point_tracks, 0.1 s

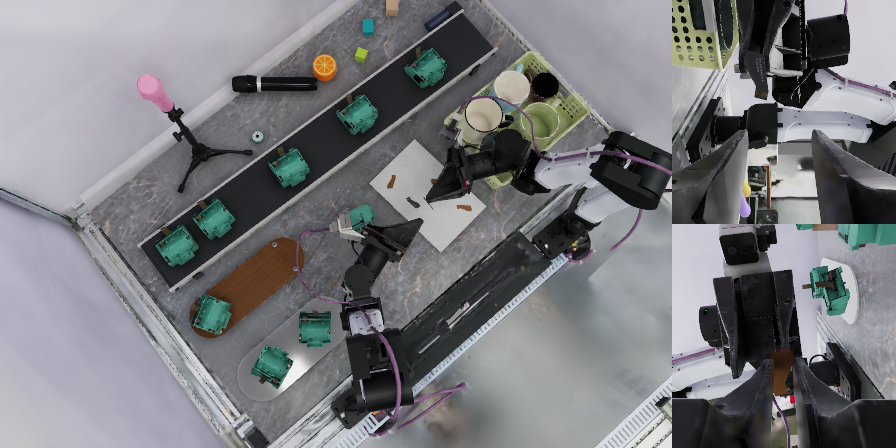R 204 -65 1282, -97 24 8, 14 22 97, 13. L 165 0 1252, 53 -83 17, 0 -20 -98, 38. Camera 1402, 0 -19 -98
0: (485.0, 180.4, 1.272)
1: (430.5, 191.9, 1.266)
2: (430.2, 196.0, 1.298)
10: (384.8, 271.9, 1.231)
11: (415.7, 221.0, 1.223)
12: (412.1, 226.6, 1.280)

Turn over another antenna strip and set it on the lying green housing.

0: (482.6, 184.7, 1.272)
1: (429.7, 197.5, 1.254)
2: (428.1, 201.1, 1.285)
